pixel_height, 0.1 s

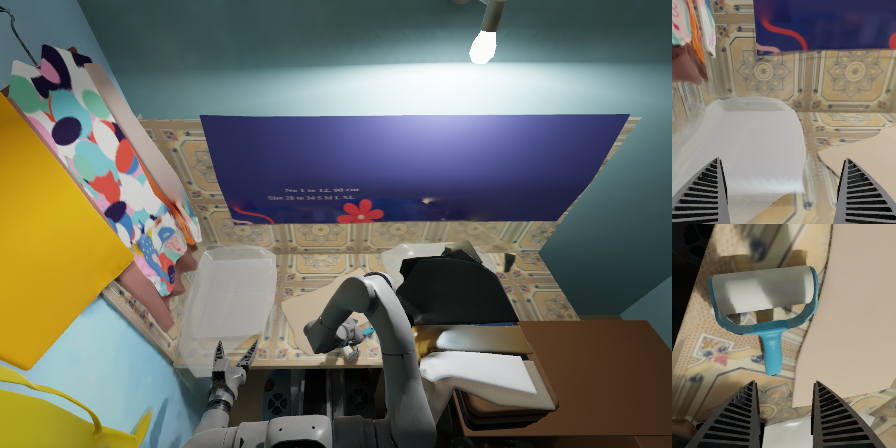R 93 1220 580, 36 81 47, -53 -23 81, 55. L -351 1107 474, -4 35 93, 100 1 4, 119. Camera 1320, 0 72 69, 100 0 0

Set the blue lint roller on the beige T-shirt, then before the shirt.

R360330101500500500501
